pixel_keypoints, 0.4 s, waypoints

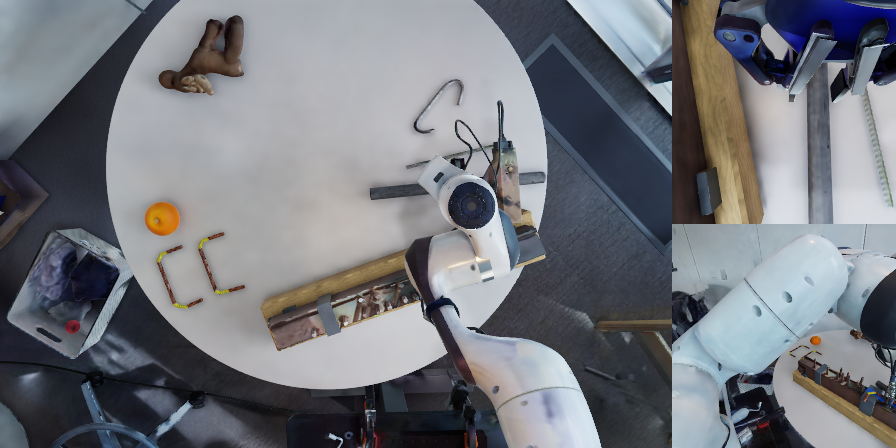R 265 -74 1061, 18 -14 97, -10 -99 -12, 47. Camera 1100, -1 13 -99

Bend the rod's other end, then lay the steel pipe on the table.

R622449516620463514618423514
